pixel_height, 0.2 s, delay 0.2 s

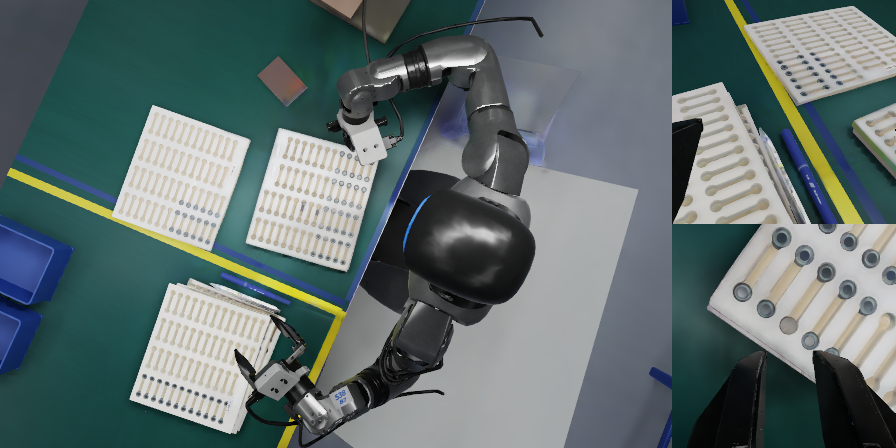R 44 1025 177, 8 92 -39, -93 -7 -35, 18. L -135 929 -171, -65 29 70, 72 -6 69, 82. Camera 1099, 0 100 3, 100 0 0

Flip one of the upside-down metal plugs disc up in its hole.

R357152059505482498499
